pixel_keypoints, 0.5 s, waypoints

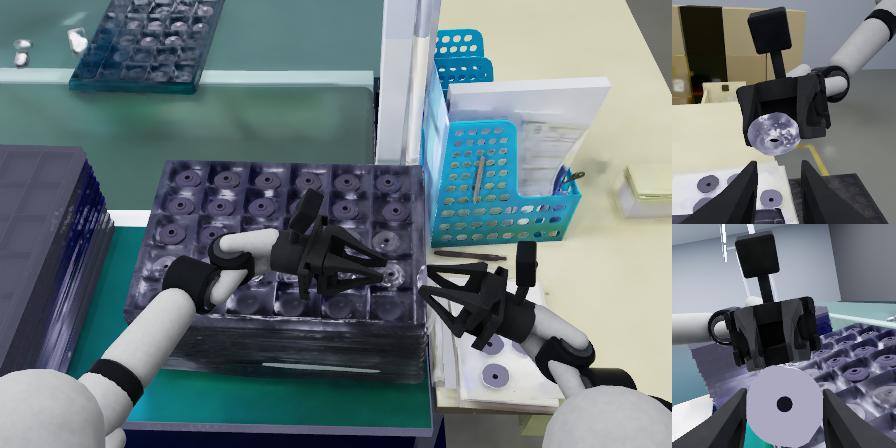R 123 75 835, -92 -39 4, 28 -57 77, 39. L 52 58 835, 97 17 -17, -24 72 -65, 23. Camera 949, -1 -64 -77

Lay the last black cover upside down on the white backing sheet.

R775643462675658537683615526 L428533504508596489522521521
